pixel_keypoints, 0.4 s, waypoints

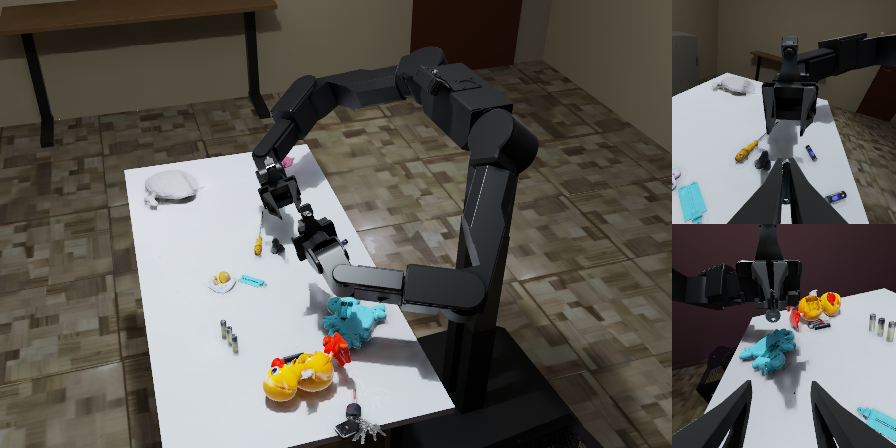R -118 -31 1890, 33 62 -71, -92 37 -11, 43. L -80 -1 1785, -40 -46 79, 88 -42 20, 5. Camera 1202, 0 -83 -56

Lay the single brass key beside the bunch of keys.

R429431510449489530423496534 L528579430499565437494573436
